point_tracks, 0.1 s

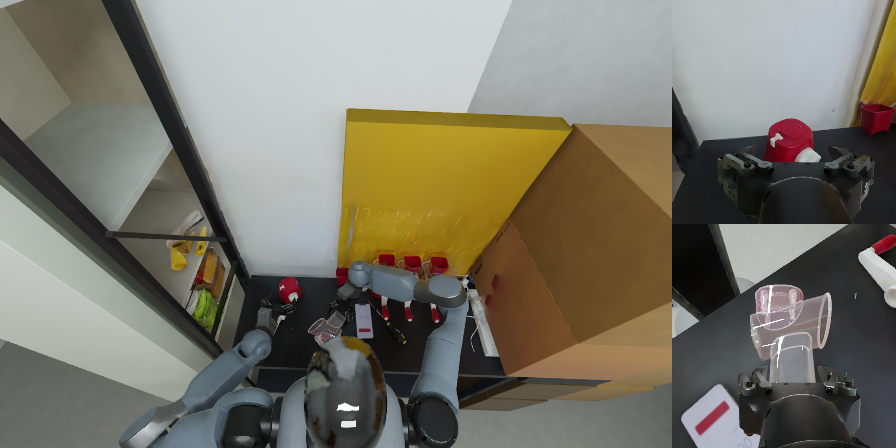R 0 435 1256, -32 82 48, -74 -53 41, 74. L -230 313 1239, 14 -34 93, 98 15 -9, 103. Camera 1275, 3 -64 -77
0: (345.2, 303.2, 1.199)
1: (344.0, 328.9, 1.237)
2: (328.4, 314.6, 1.275)
10: (274.3, 312.4, 1.127)
11: (297.3, 297.6, 1.233)
12: (270.2, 292.7, 1.244)

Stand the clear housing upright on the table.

0: (345.3, 303.4, 1.198)
1: (344.2, 329.0, 1.236)
2: (328.5, 314.9, 1.275)
10: (274.3, 312.4, 1.127)
11: (297.2, 297.6, 1.233)
12: (270.2, 292.7, 1.244)
